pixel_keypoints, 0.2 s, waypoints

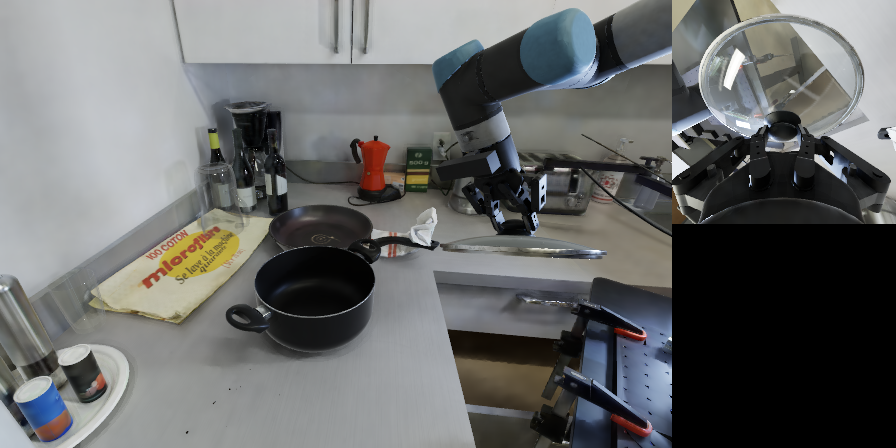R 311 0 565, 45 85 27, -53 1 85, 43. Camera 921, 0 -90 -45

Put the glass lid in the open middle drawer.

R654412520682502551669503490
